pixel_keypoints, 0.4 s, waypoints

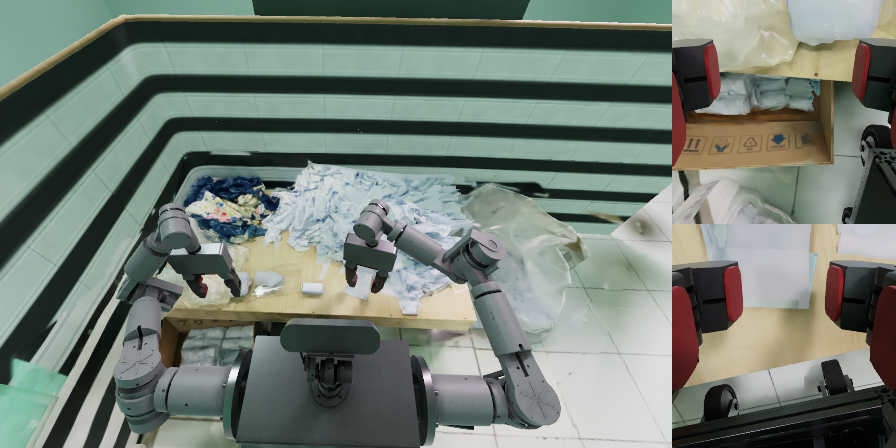R 112 244 1182, -1 64 77, 96 23 -18, 72. L -441 257 1122, -2 63 77, 100 2 1, 106. Camera 1471, 1 -63 -78

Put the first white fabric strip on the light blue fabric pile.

R526569514515588512534596514 L377578500402602500369601500
